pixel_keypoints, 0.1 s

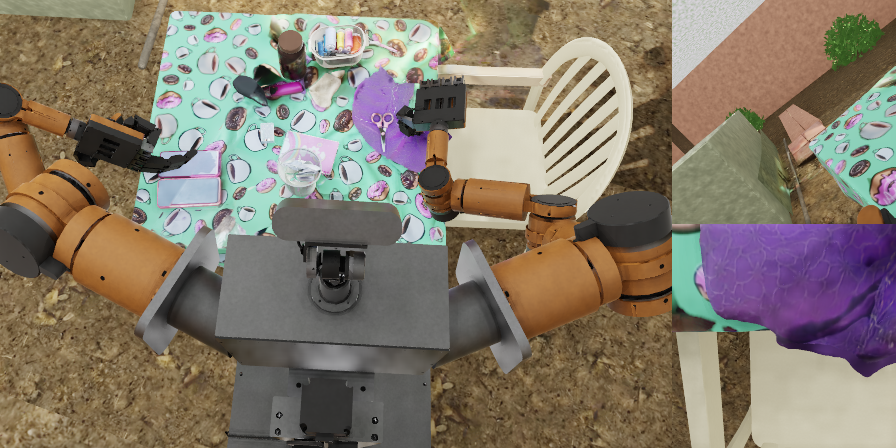R 257 -287 1579, 7 39 92, -68 69 -24, 76, tips -96 -71 152, -122 -147 153, -98 -167 151, -37 -90 43, -19 -109 35. L -486 -249 1419, 5 -74 67, 100 3 -3, 151, tips -94 46 167, -183 207 115, -160 232 111, -37 91 42, -19 109 34. Camera 1375, 1 -37 -93

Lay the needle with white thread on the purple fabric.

R595310498603333498578367496t500502502i495494499m495494499r500500499l500500500 Li500500500m501500501r500500500
